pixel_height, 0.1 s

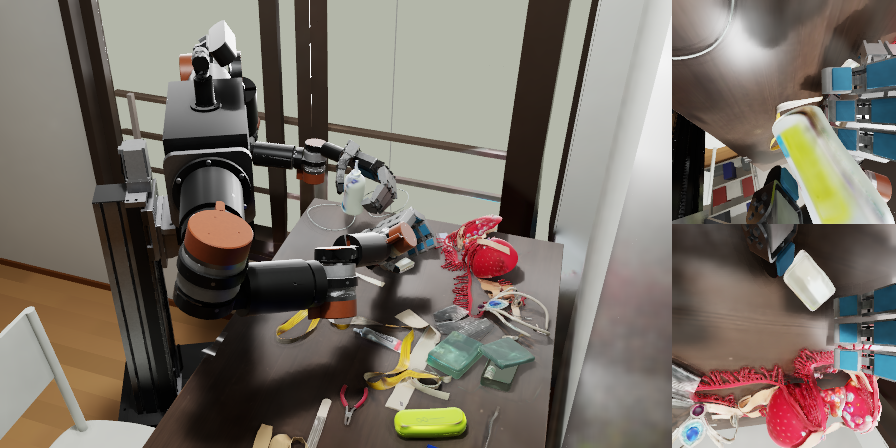R 191 1289 1696, 47 84 -27, -70 17 -69, 66, tips -99 -56 142, -117 -137 144, -90 -153 141, -63 -171 138. L 47 1152 1823, -47 57 -68, 88 33 -33, 47, tips -101 58 140, -107 128 140, -77 138 137, -42 138 124. Camera 1316, 0 56 83, 100 0 0

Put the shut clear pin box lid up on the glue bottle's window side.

R404261031501501500507i498497500m498497501r498497501 L353196164500500500498t500500500i500500500m500501500r500499499
